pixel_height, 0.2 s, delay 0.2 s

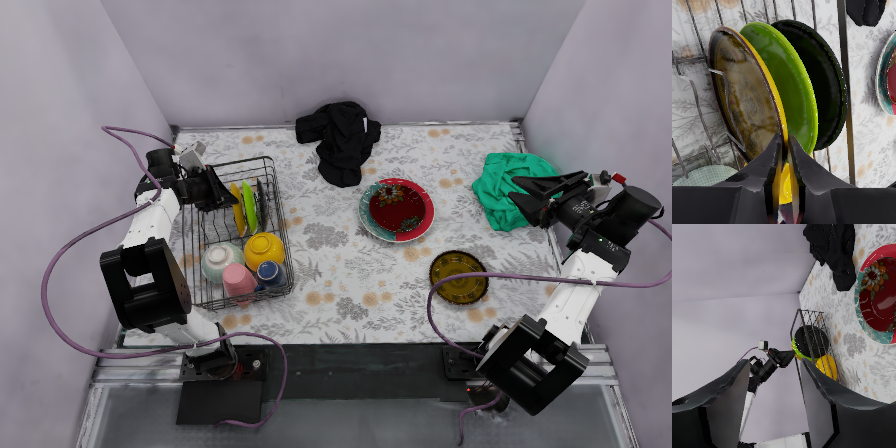R 351 652 466, -45 17 88, 13 98 -13, 42. L -285 811 557, 44 67 60, 83 -56 1, 5. Camera 960, -2 86 51, 100 3 0

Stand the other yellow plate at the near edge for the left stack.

R519187308500500500501 L229192190497501499495
